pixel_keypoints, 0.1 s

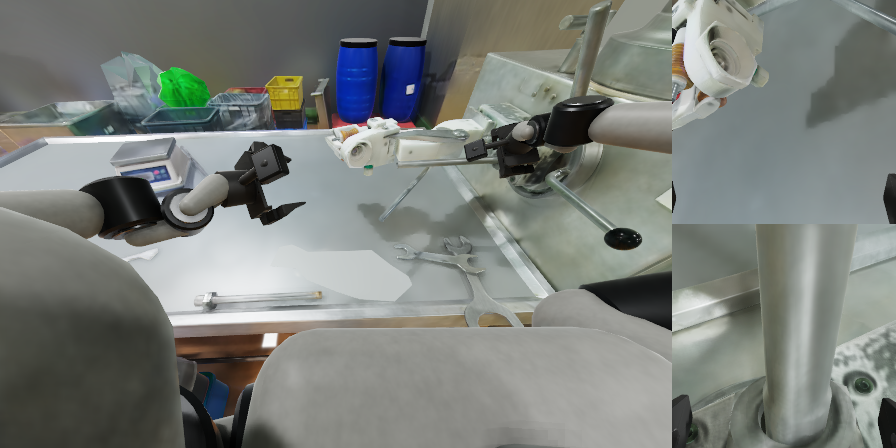R 448 -170 578, 28 18 94, -5 -98 21, 83. L -87 -83 425, 69 -22 69, 32 95 -2, 89. Base. Camera 566, 0 -70 -72

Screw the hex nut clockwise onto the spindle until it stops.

R687355500671429480659377506 L395448500466478500448398501 B500500500
